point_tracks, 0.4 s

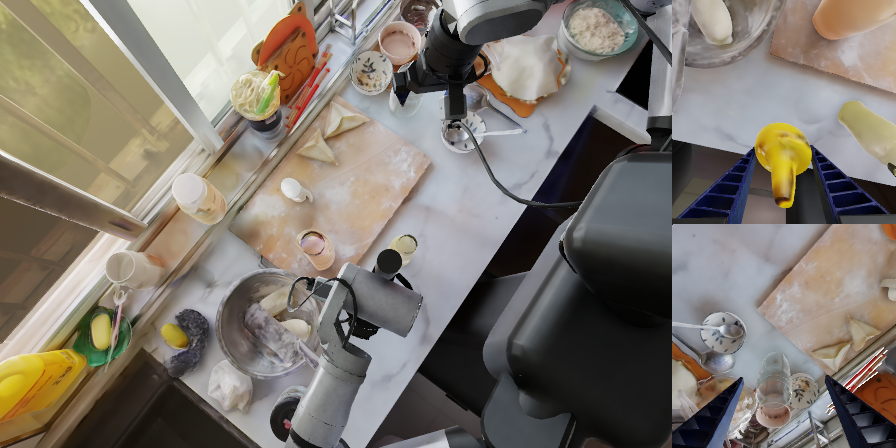R 181 -253 845, -1 28 96, -99 15 -5, 88. L 70 172 857, 2 22 97, 33 -92 20, 59. Camera 1039, 0 -21 -98
0: (439.5, 61.8, 0.729)
1: (450.3, 96.8, 0.848)
2: (398.8, 103.6, 0.842)
10: (374.0, 305.1, 0.740)
11: (375.6, 288.7, 0.865)
12: (363.8, 325.3, 0.849)

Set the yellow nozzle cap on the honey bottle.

0: (439.5, 61.8, 0.729)
1: (450.5, 96.7, 0.848)
2: (398.7, 103.6, 0.842)
10: (338.7, 263.1, 0.689)
11: (338.8, 261.2, 0.810)
12: (338.3, 280.7, 0.802)
